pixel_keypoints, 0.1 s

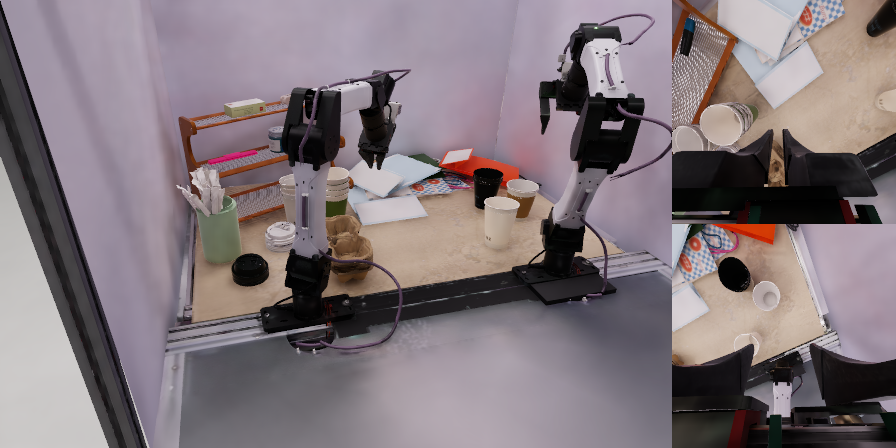R 571 -240 1167, 13 46 88, 98 8 -19, 86. L 107 -166 1247, 20 40 90, 92 23 -31, 14. Camera 675, -1 -87 -49

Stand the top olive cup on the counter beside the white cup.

R741308500 L508368500523410497509406499
